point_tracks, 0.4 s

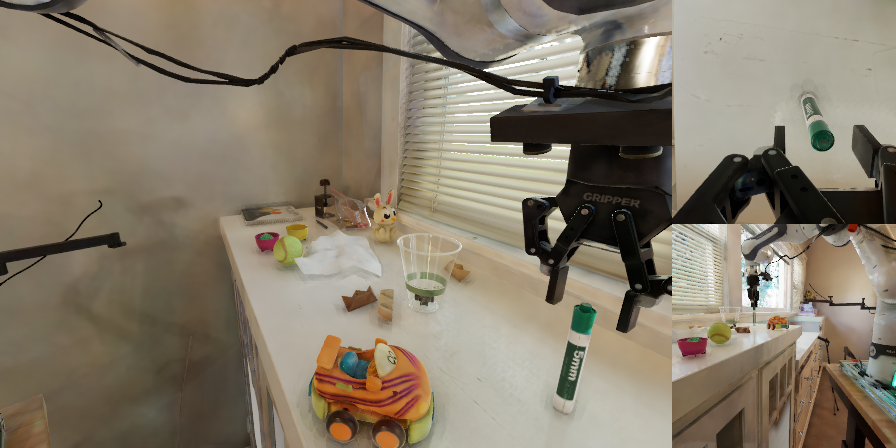R 236 76 306, -2 97 25, -54 -22 82, 53. Camera 281, -1 -96 -28
0: (618.4, 176.4, 0.276)
1: (639.9, 324.1, 0.276)
2: (547.1, 290.7, 0.336)

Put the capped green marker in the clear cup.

0: (615.7, 182.7, 0.278)
1: (636.6, 327.6, 0.281)
2: (545.1, 293.5, 0.340)
